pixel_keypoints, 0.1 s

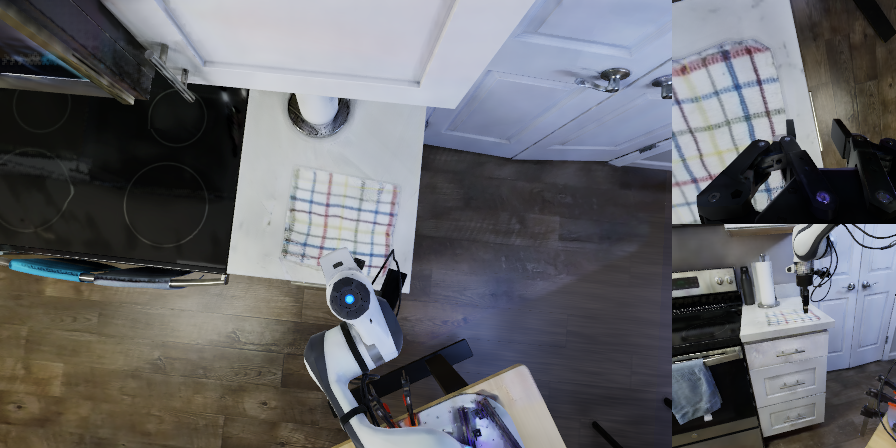R 35 151 1076, 4 8 100, -35 93 -6, 40. Camera 1162, -1 -8 -100

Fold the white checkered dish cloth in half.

R502577519506555517499594516
